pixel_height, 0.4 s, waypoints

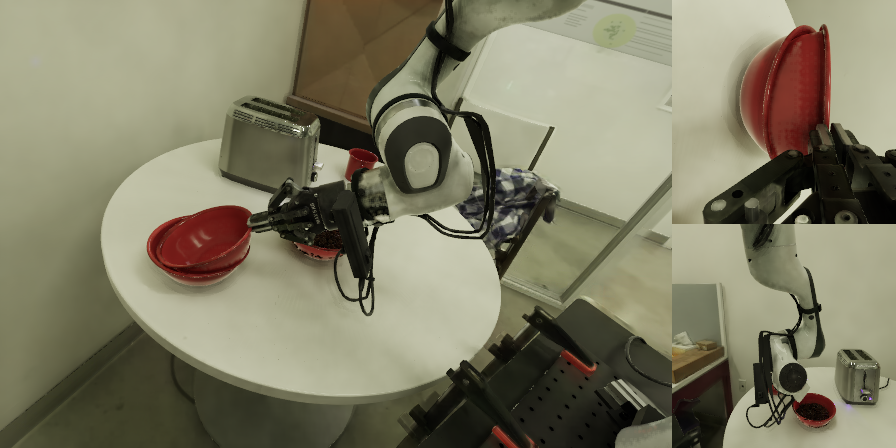R -55 338 453, -89 46 -3, -46 -89 -3, 6. Camera 455, 13 56 82, 97 -23 0

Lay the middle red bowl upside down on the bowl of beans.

R258213140500500500495
